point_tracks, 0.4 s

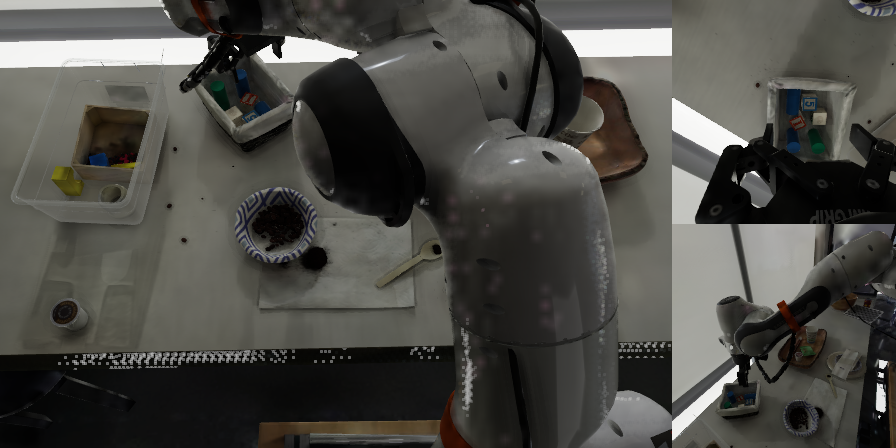R -142 -279 923, -1 41 91, -79 55 -26, 88. Camera 870, -1 -46 -89
0: (246.7, 15.1, 0.814)
1: (281.0, 53.6, 0.937)
2: (230.9, 82.2, 0.909)

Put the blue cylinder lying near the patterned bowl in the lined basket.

0: (246.7, 15.5, 0.816)
1: (280.7, 53.8, 0.940)
2: (230.9, 82.3, 0.911)
